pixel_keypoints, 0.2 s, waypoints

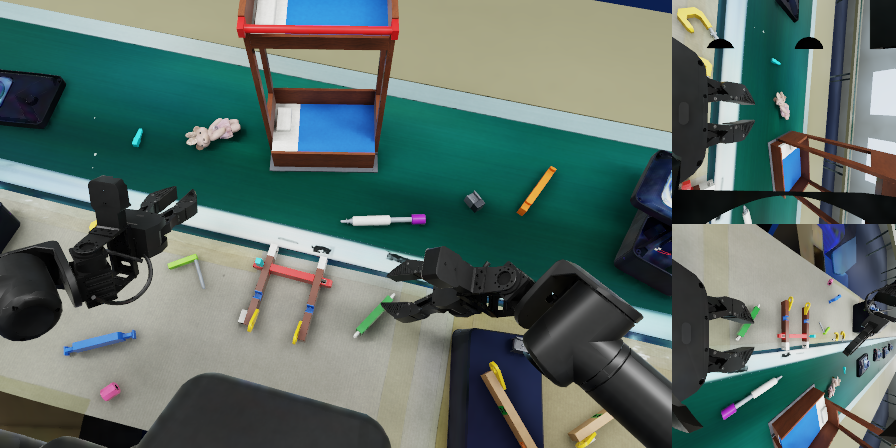R 103 124 827, -62 16 77, 25 -89 39, 49. L -297 -53 870, 19 -47 86, 98 17 -13, 32. Camera 881, 0 -39 -92

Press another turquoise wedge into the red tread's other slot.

R608596500552630499560572501 L293467529341428525312422523
